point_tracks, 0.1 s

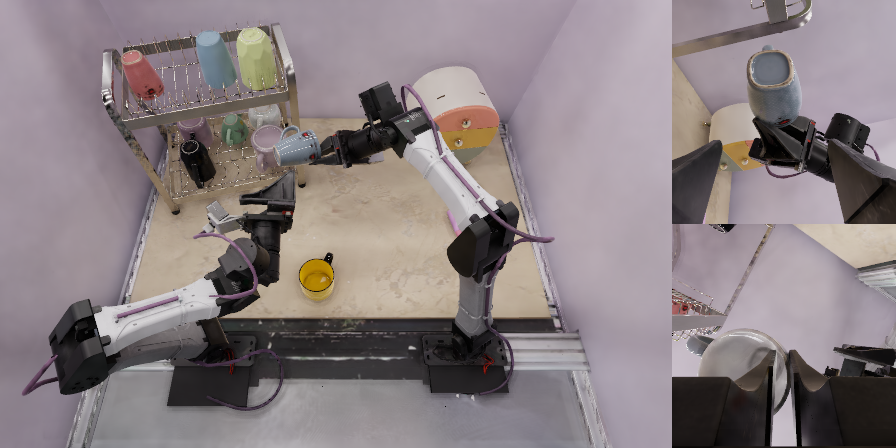R -46 -144 825, -76 19 62, 24 97 -1, 11. L -104 -75 760, -3 -93 37, 19 -37 -91, 88. Camera 954, 1 -49 -87
0: (358.6, 141.6, 0.751)
1: (313.9, 152.8, 0.825)
2: (317.1, 166.0, 0.824)
10: (284.2, 242.5, 0.715)
11: (287.4, 174.3, 0.711)
12: (283.7, 198.7, 0.809)

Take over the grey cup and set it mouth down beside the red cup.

0: (358.6, 141.6, 0.751)
1: (314.4, 155.0, 0.825)
2: (316.6, 163.7, 0.825)
10: (285.0, 239.5, 0.716)
11: (288.1, 171.2, 0.710)
12: (285.3, 195.9, 0.810)
